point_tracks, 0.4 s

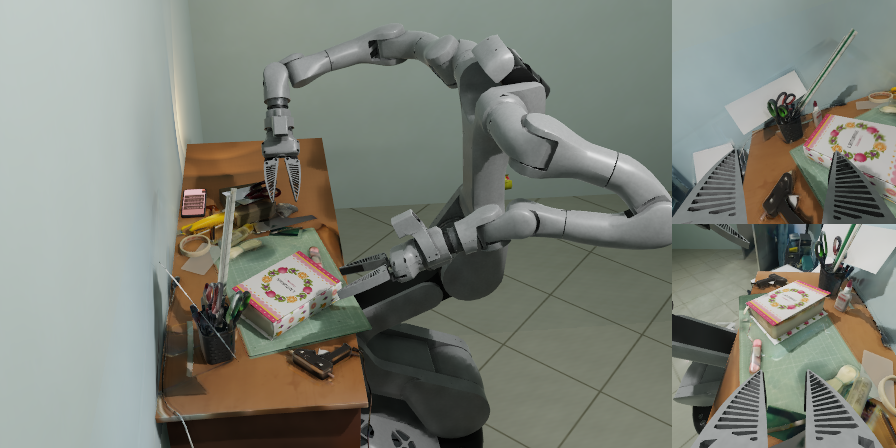R -139 -73 2091, 8 98 -17, -99 6 -10, 53. L 16 126 1699, -92 36 16, 4 -31 95, 119. Camera 1261, 0 -83 -56
0: (281.1, 153.4, 2.112)
1: (297.8, 195.9, 2.095)
2: (270.6, 197.5, 2.088)
10: (394.8, 262.4, 1.680)
11: (344.6, 269.9, 1.765)
12: (342.3, 294.5, 1.633)

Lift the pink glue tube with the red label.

0: (302.4, 183.4, 2.113)
1: (320.9, 225.5, 2.097)
2: (293.4, 228.2, 2.089)
